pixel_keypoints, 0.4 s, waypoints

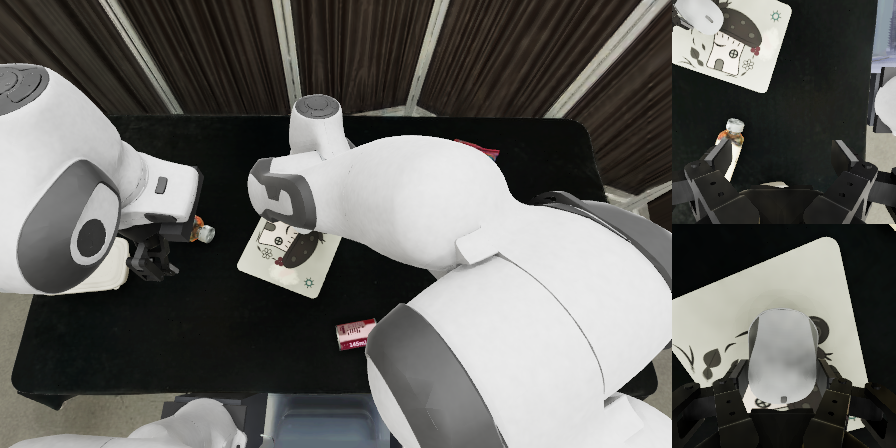R -61 -25 841, -10 48 87, 75 61 -25, 57. L -249 28 567, 0 39 92, -5 92 -39, 85. Camera 838, 0 -36 -93

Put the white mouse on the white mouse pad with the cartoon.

R471443548463477535474492548
